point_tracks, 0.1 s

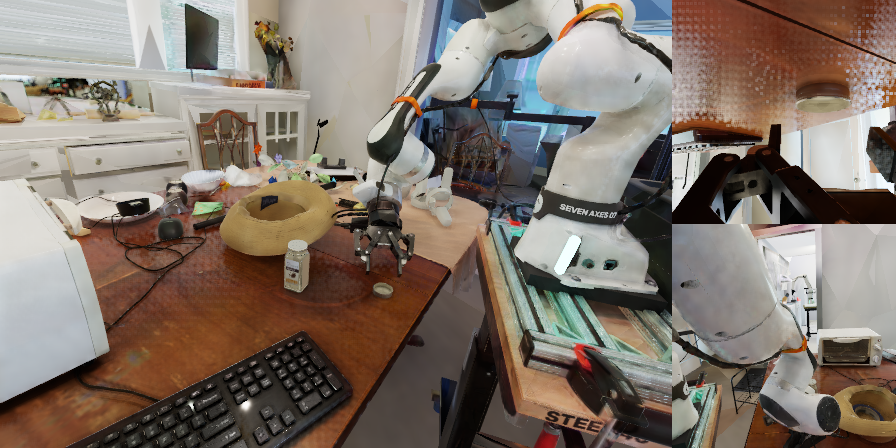R 103 105 711, -9 85 -52, 100 9 -1, 65. Camera 421, 8 -91 -41
0: (383.7, 225.1, 0.773)
1: (363.6, 270.1, 0.711)
2: (402.6, 273.8, 0.710)

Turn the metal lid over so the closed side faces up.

0: (383.7, 229.1, 0.772)
1: (363.5, 274.4, 0.710)
2: (402.6, 278.1, 0.709)
